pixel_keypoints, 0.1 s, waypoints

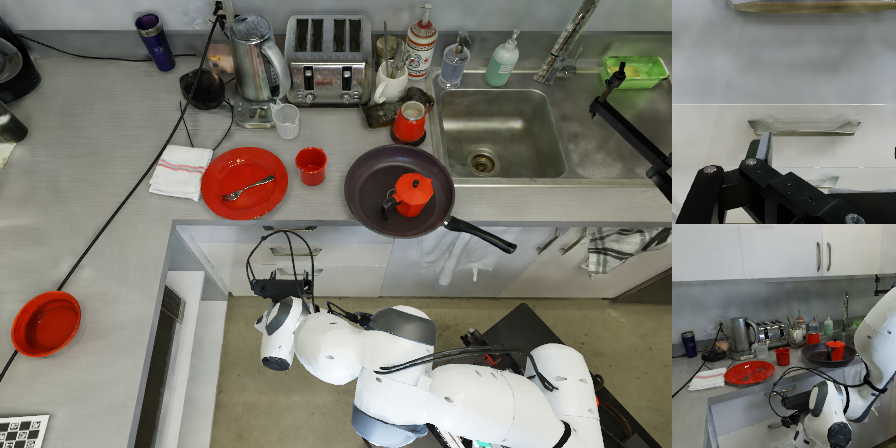R -139 145 1306, 1 -56 83, 100 1 -1, 89. Camera 1286, 0 -45 -89

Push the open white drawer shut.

done
